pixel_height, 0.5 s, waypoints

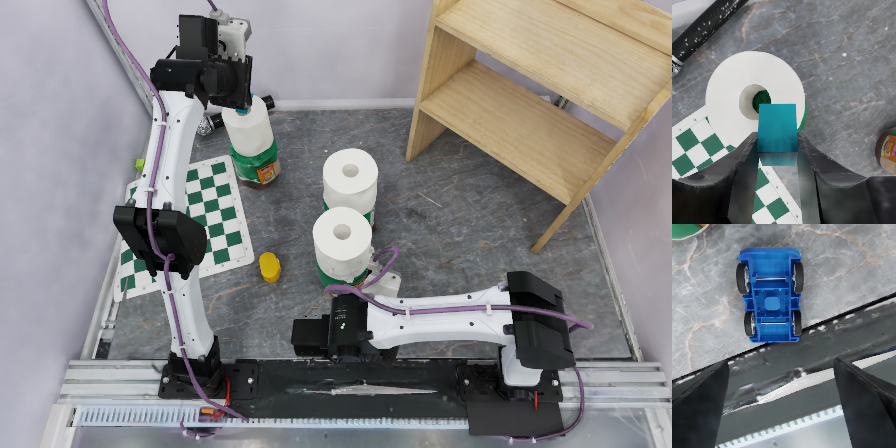R 29 848 225, 18 88 45, 94 -1 -35, 77. L -216 668 679, 21 68 71, 96 0 -28, 25. Camera 951, -3 87 49, 100 3 0

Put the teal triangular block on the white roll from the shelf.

R366337103500500499499 L248099260499500501475
